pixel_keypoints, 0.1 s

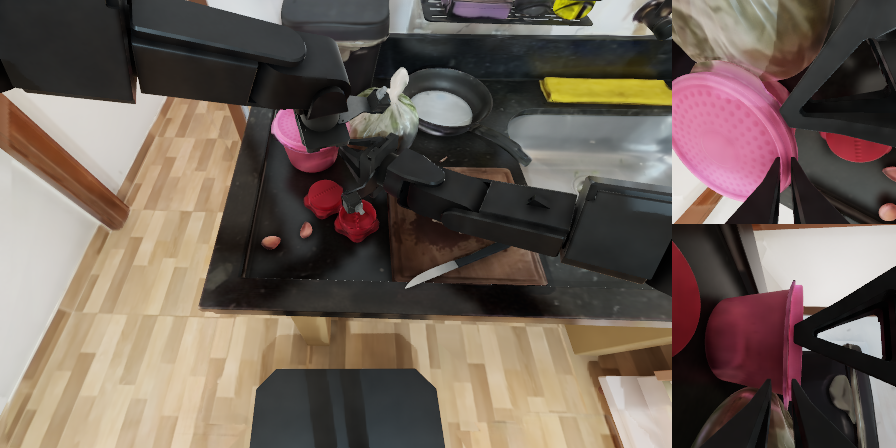R 16 -139 542, -76 -50 42, -8 -56 -82, 15. L -30 -142 522, -7 20 98, 27 95 -18, 8. Base. Camera 479, -1 -50 -86

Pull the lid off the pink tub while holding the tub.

R561429505506399508505374500 L485322504484391504481376502
